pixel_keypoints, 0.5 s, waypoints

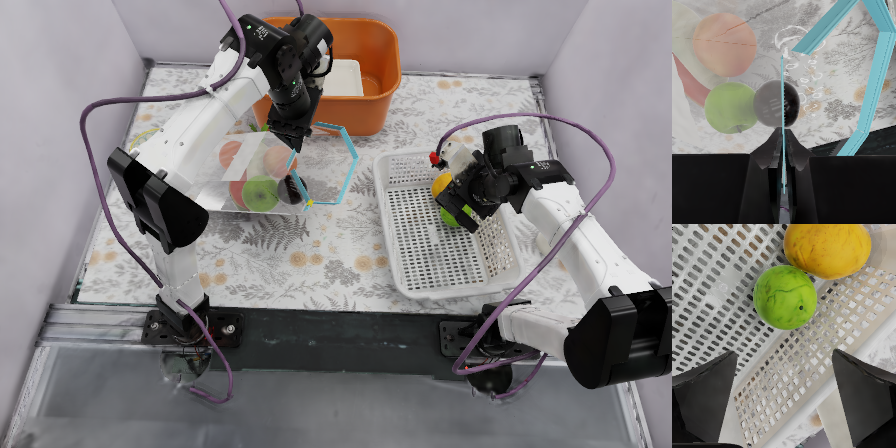R 282 -39 845, -18 2 98, 64 -76 13, 78. L -71 -151 758, 12 18 98, 94 29 -17, 1. Camera 853, 2 -46 -89

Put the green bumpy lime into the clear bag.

R667469499619505498649448501 L447338500467382501458379499
